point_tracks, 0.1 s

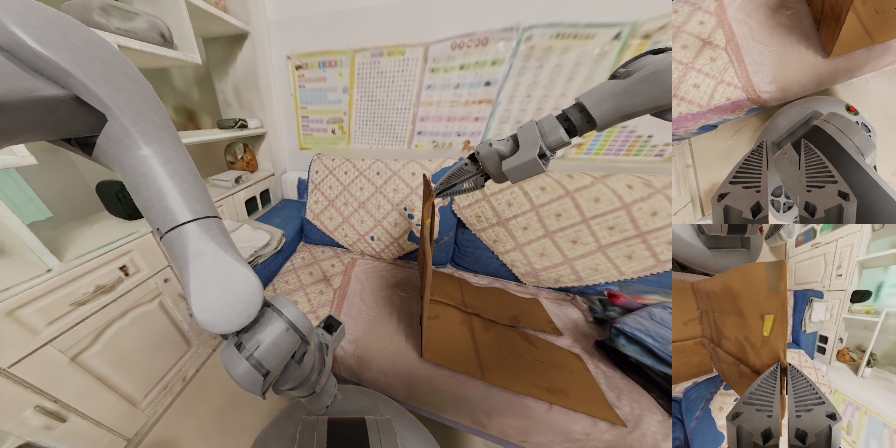R 283 -89 528, -56 36 75, -69 -70 -18, 9. L -27 377 442, 14 74 66, 80 32 -52, 59. Base. Camera 705, 0 -87 -50
0: (488.1, 166.3, 0.439)
1: (441.3, 195.7, 0.531)
2: (435.0, 188.1, 0.526)
10: (313.1, 376.0, 0.363)
11: (338.0, 400.4, 0.422)
12: (311.9, 374.6, 0.462)
base: (0.000, 0.000, 0.000)

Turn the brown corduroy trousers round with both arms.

0: (487.3, 168.9, 0.441)
1: (440.0, 196.9, 0.532)
2: (435.6, 191.6, 0.529)
10: (313.0, 376.0, 0.363)
11: (338.1, 400.6, 0.421)
12: (311.7, 374.4, 0.463)
base: (0.000, 0.002, 0.002)
